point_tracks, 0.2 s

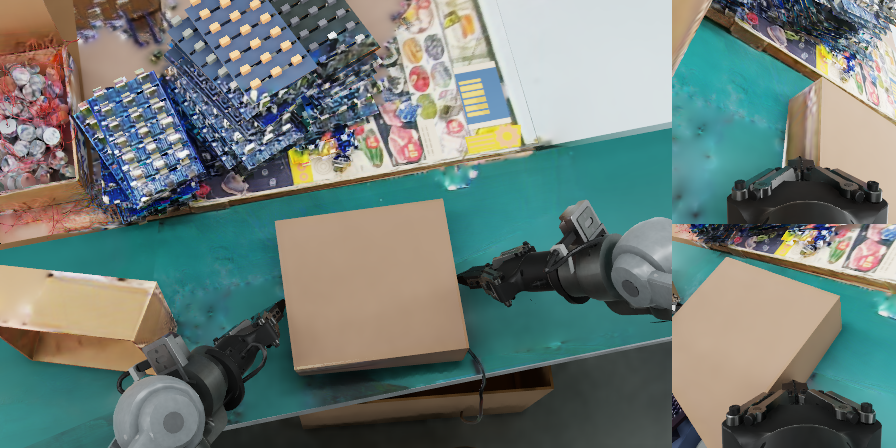R 163 74 1228, -63 11 77, 61 -54 58, 0. L -72 106 1213, 38 -39 84, 75 -41 -53, 0. Camera 1202, 0 -33 -94
0: (528.1, 272.7, 1.136)
1: (453.2, 283.5, 1.222)
2: (461.1, 274.9, 1.233)
10: (239.4, 349.4, 1.112)
11: (287.4, 301.1, 1.207)
12: (276.7, 306.5, 1.218)

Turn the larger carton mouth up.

0: (532.2, 271.3, 1.114)
1: (451.1, 279.8, 1.194)
2: (458.9, 271.6, 1.207)
10: (235.4, 347.8, 1.093)
11: (288.9, 295.8, 1.182)
12: (279.2, 301.8, 1.194)
